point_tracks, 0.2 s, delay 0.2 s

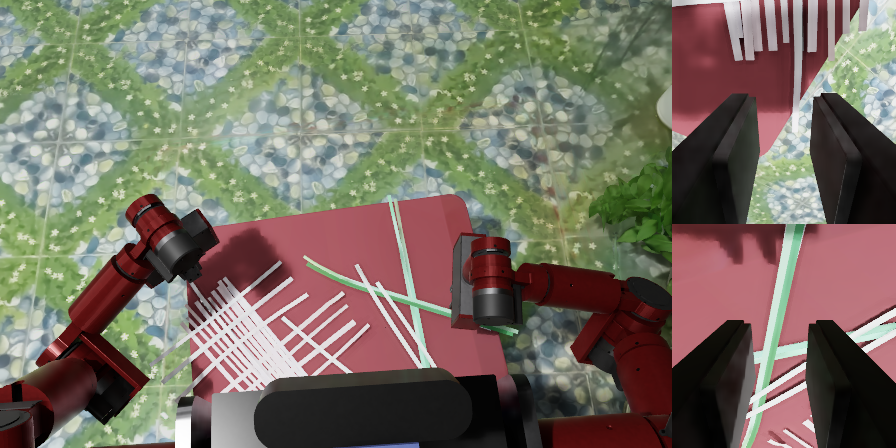R 231 139 1142, 1 37 93, -10 92 -37, 22. L -287 84 1170, 1 37 93, -79 57 -22, 22. Camera 1246, -1 -38 -93
0: (470.3, 279.2, 1.030)
1: (458.3, 286.7, 1.149)
2: (457.8, 308.3, 1.134)
10: (172.0, 246.2, 1.059)
11: (178.9, 273.6, 1.166)
12: (197.3, 260.9, 1.175)

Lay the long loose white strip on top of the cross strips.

done
